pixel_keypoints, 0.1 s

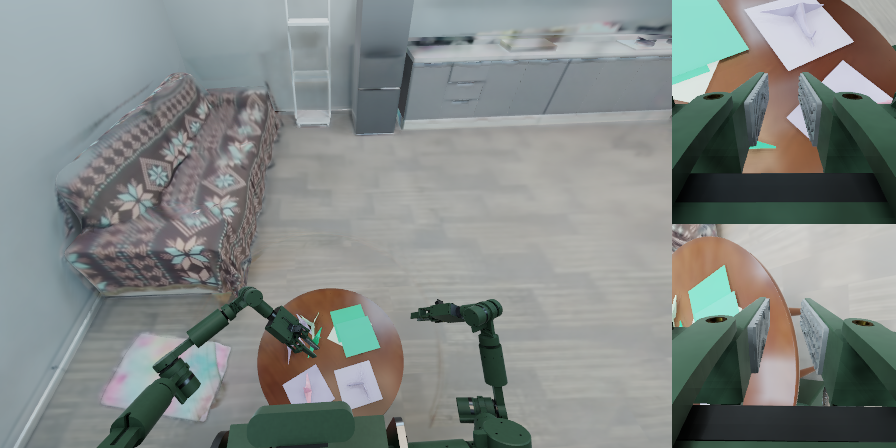R 324 371 1239, -46 32 83, 87 37 34, 25. L -85 481 1179, 66 69 30, -27 59 -76, 25. Camera 1274, 0 -70 -72

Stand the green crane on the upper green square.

R602634500575635498586641502 L453643510473678511477660518
